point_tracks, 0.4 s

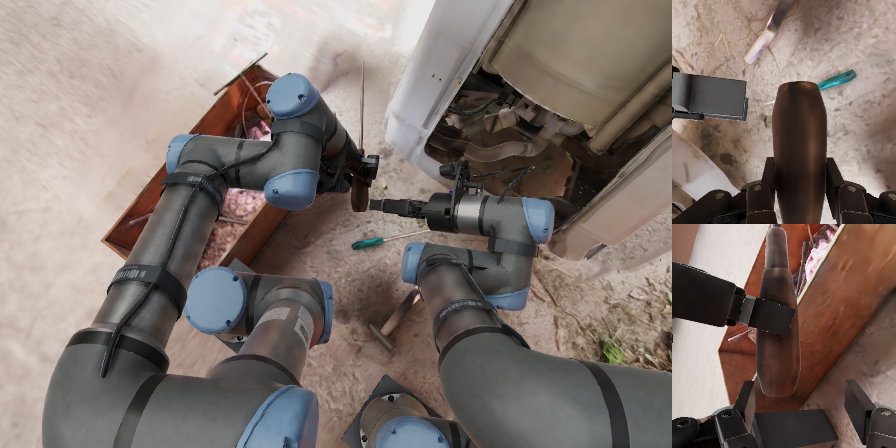R 94 -38 898, -82 -11 56, 56 3 83, 63. L 50 -90 907, 38 33 86, -91 -3 41, 35. Camera 1232, 0 -25 -97
0: (435.9, 211.5, 0.831)
1: (371.3, 204.5, 0.864)
2: (390.2, 207.2, 0.932)
10: (338.0, 154.3, 0.803)
11: (347.6, 181.2, 0.918)
12: (371.8, 180.9, 0.896)

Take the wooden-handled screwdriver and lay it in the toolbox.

0: (435.9, 211.5, 0.830)
1: (371.3, 204.5, 0.863)
2: (390.2, 207.1, 0.932)
10: (300.0, 144.1, 0.843)
11: (319.1, 171.6, 0.952)
12: (327.1, 167.8, 0.947)
